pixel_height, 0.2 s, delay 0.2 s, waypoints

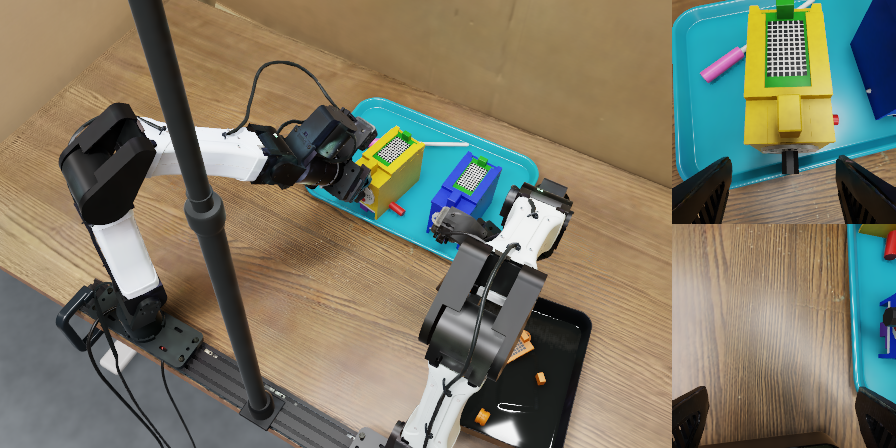R 186 945 551, -45 86 25, 50 1 86, 81. L 22 923 740, 47 72 51, 73 0 -68, 61. Camera 1067, -1 83 56, 100 1 0

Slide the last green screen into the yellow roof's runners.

R455270123500500499509 L341178145501501499510
